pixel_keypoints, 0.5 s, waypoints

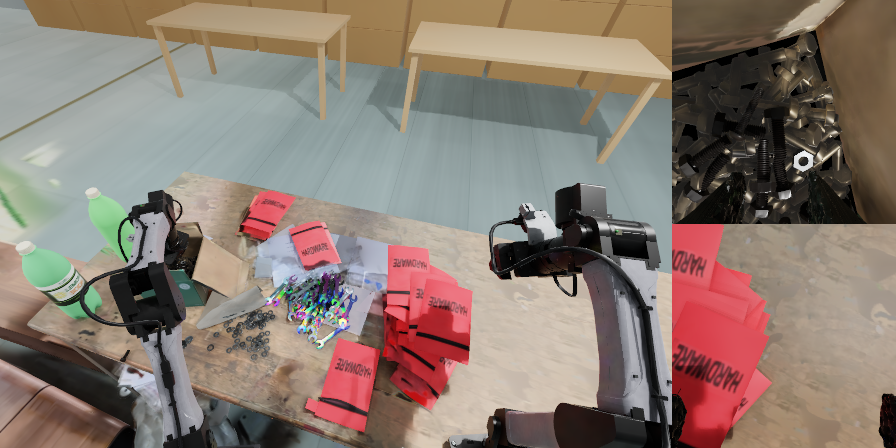R 374 85 679, -4 25 97, 100 -3 5, 94. L -481 106 970, -25 54 81, 23 -77 59, 33. Camera 867, 0 -70 -71

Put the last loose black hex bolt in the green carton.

R717547500651562500704559500 L298500348318516374298540370
